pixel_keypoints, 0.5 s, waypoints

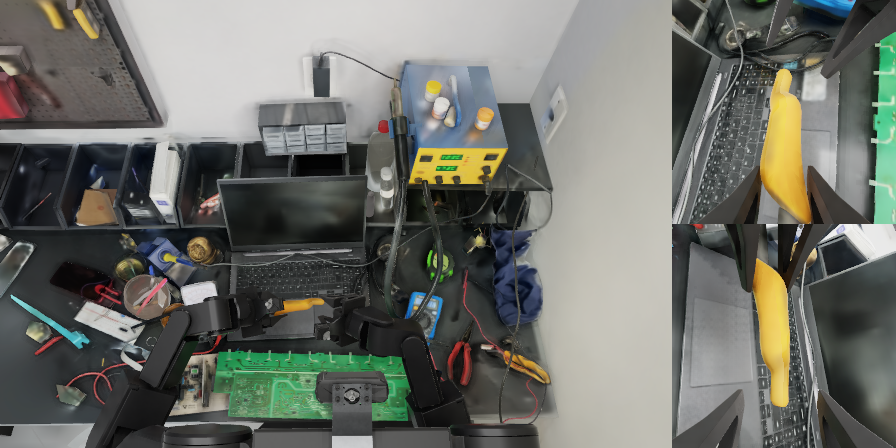R -26 187 1072, -69 -21 69, 9 -97 -20, 47. L -124 189 1074, 68 4 73, 18 96 -22, 29. Camera 1180, 0 -49 -87

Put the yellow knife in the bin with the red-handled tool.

R584731465537708477564651484 L344613499393599505386583505
